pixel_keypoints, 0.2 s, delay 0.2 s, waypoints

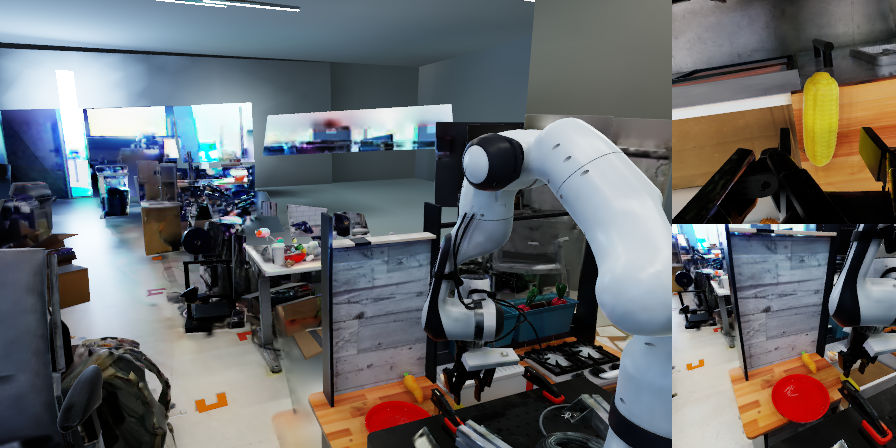R 351 467 1109, 1 98 22, -98 6 -20, 55. Camera 763, 0 -98 -22

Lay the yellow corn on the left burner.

R631716510639772509617778509
